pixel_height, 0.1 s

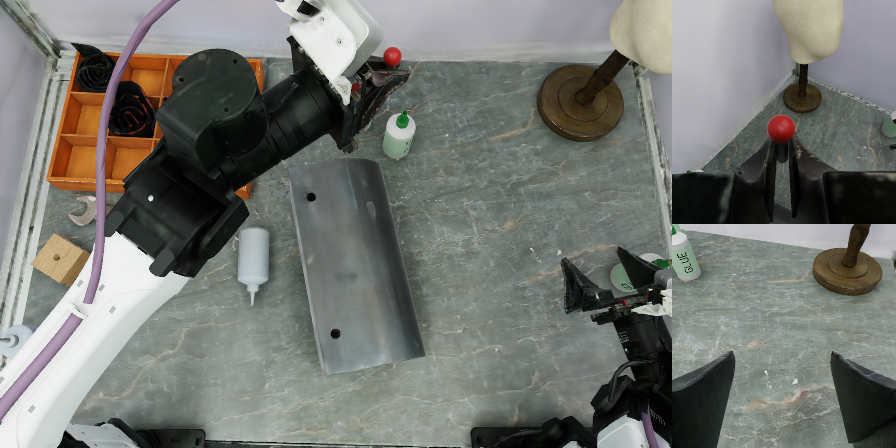R 381 717 162, -20 7 98, 98 -3 20, 78. L 54 424 284, 81 1 59, 58 3 -81, 9. Camera 866, 0 96 29, 100 0 0

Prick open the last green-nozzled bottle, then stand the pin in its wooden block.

R603280132496501509501 L392071442500500500491
